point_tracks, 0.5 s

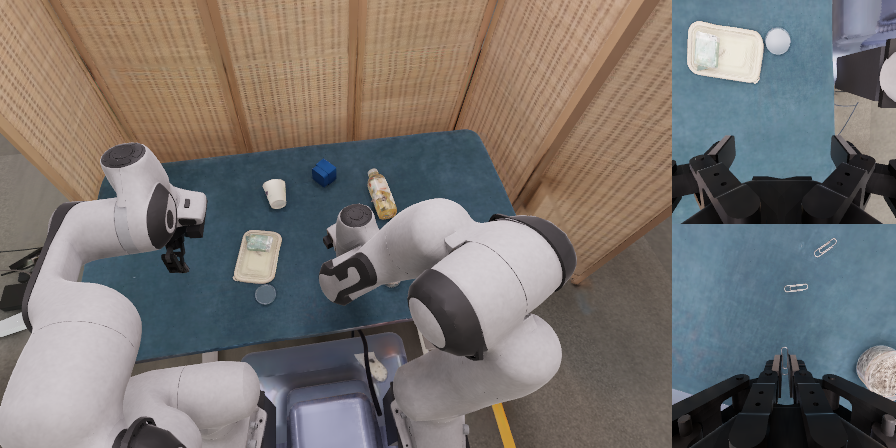R 44 155 1139, 1 53 85, 87 -42 26, 6. L -342 64 927, 0 54 84, 6 84 -54, 85. Camera 1129, 0 -53 -85
0: (353.0, 259.5, 1.037)
1: (347.7, 281.2, 1.135)
2: (355.8, 276.9, 1.142)
10: (168.6, 223.6, 0.826)
11: (183.7, 272.4, 0.899)
12: (190.0, 232.3, 0.955)

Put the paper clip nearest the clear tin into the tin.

0: (381.7, 252.4, 1.048)
1: (374.5, 273.2, 1.148)
2: (381.1, 271.3, 1.151)
10: (168.6, 223.5, 0.826)
11: (183.8, 272.4, 0.899)
12: (190.0, 232.2, 0.955)
